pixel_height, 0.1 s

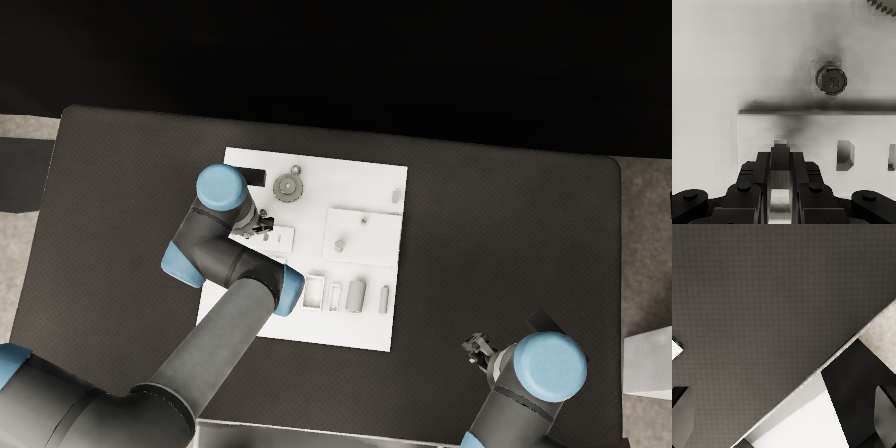R 237 1065 45, 1 100 -2, 65 -2 -76, 85. L -184 1328 347, 0 100 1, 99 0 -12, 9. Camera 1381, 0 97 26, 100 0 0

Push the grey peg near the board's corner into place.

L246231051500500500491
